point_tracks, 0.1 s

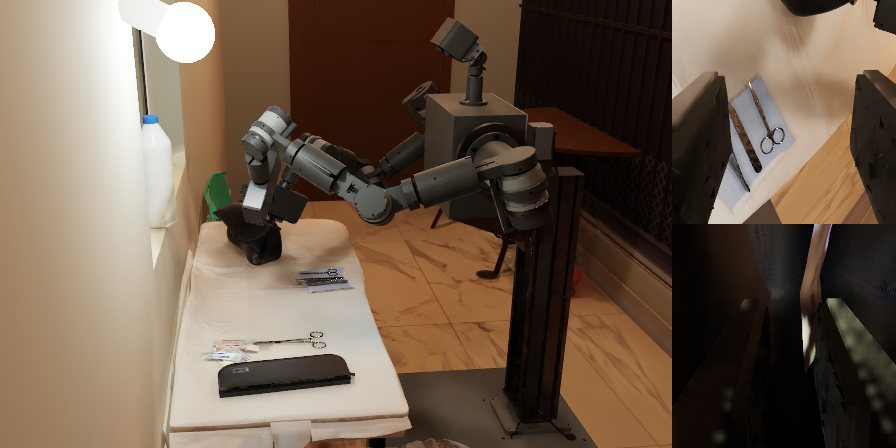R -220 35 2165, -45 89 9, 78 34 53, 11. L -168 -39 1802, 0 40 92, 23 -89 39, 34. Camera 833, 0 -94 -34
0: (278.4, 199.1, 2.154)
1: (255.6, 234.2, 2.157)
2: (264.6, 237.8, 2.174)
10: (262.2, 185.7, 1.692)
11: (269.5, 198.0, 1.812)
12: (263.6, 217.7, 1.791)

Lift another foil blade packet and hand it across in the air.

0: (282.3, 192.2, 2.151)
1: (258.9, 227.2, 2.153)
2: (269.0, 231.2, 2.172)
10: (262.3, 187.3, 1.693)
11: (270.0, 199.5, 1.814)
12: (264.4, 219.0, 1.794)
